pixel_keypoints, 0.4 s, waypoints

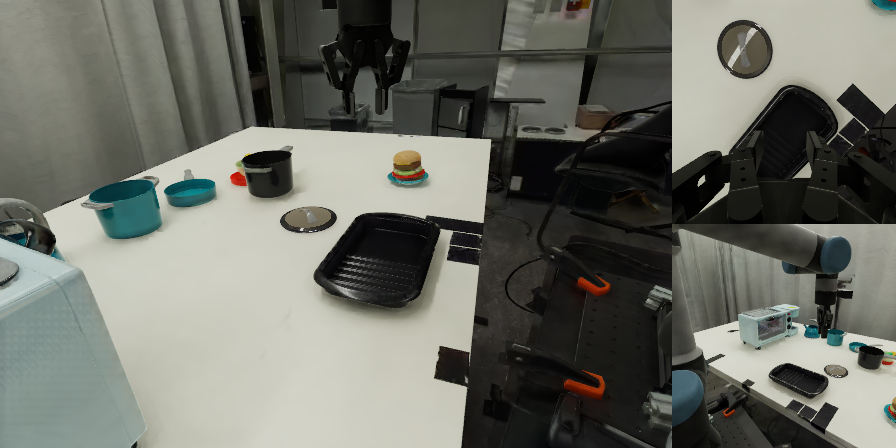R 45 -184 570, 5 89 46, 95 -18 24, 40. Camera 336, -4 -89 -46

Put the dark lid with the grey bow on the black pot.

R469318721461420700488414700
